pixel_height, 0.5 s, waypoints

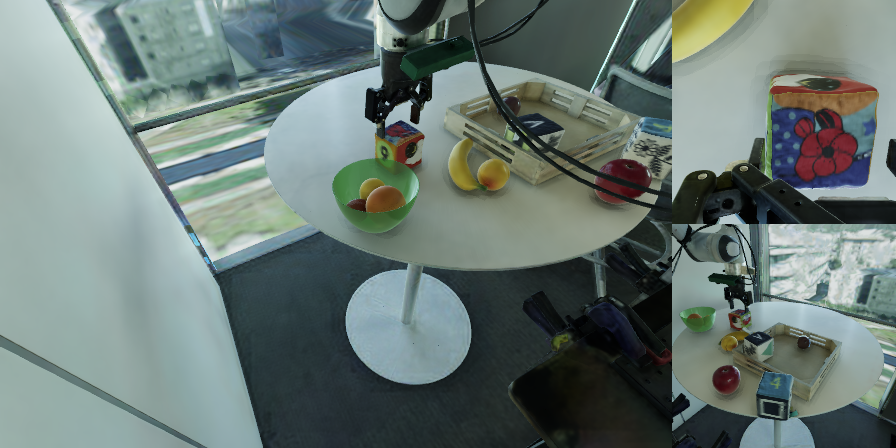R 102 359 619, 1 100 -1, -85 0 -52, 88. Camera 444, -6 71 70, 100 8 0

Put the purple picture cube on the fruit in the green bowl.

R399143054501501501500
